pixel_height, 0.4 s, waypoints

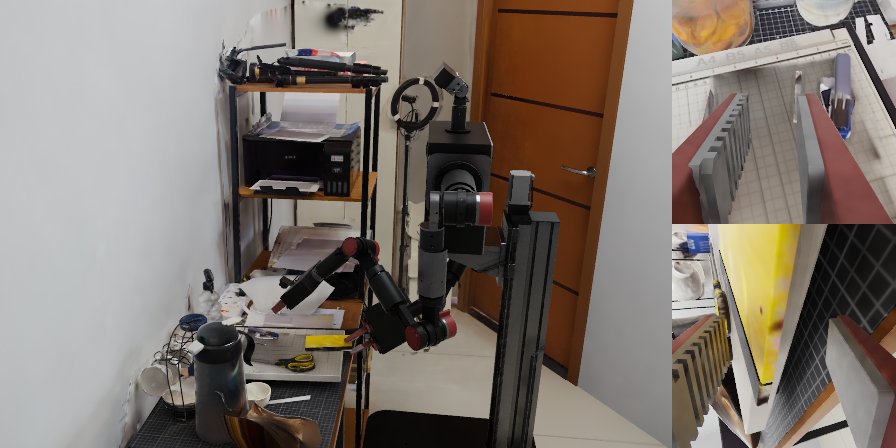R 44 964 1627, -87 35 -35, 32 94 13, 37. L -158 826 1599, -68 70 23, 33 0 95, 18. Camera 1005, 0 34 94, 100 0 0

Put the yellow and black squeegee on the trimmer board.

R354345043500500501499 L278307179500500500501
